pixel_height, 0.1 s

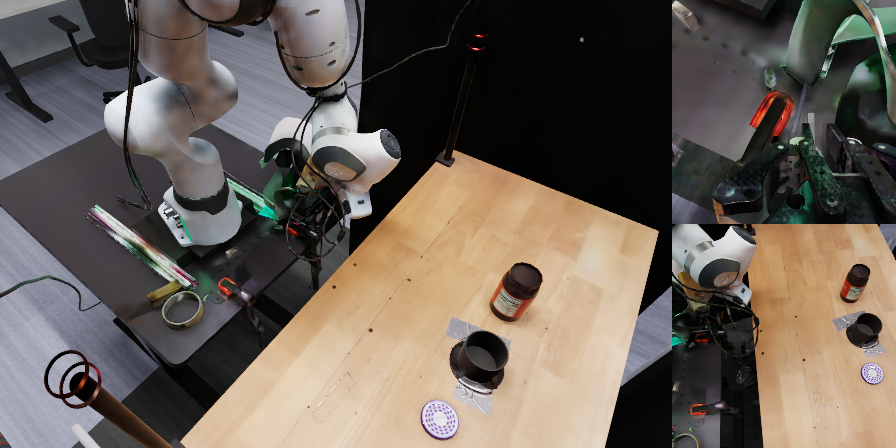R -75 759 719, -55 82 17, 26 -3 97, 21. Camera 762, 0 74 68, 100 0 0

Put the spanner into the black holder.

R307221000497501501501
